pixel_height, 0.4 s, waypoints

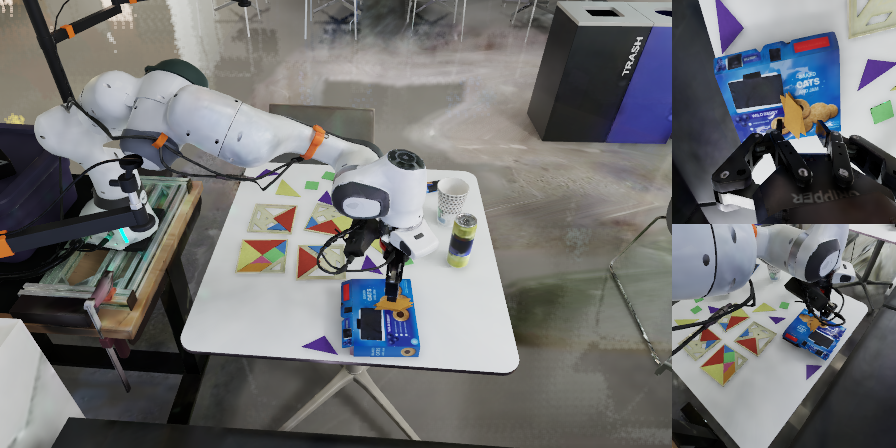R 129 827 737, 1 100 -2, 23 2 97, 53. Camera 920, 0 65 76, 100 0 0

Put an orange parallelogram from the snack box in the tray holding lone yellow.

R395293089503502501500
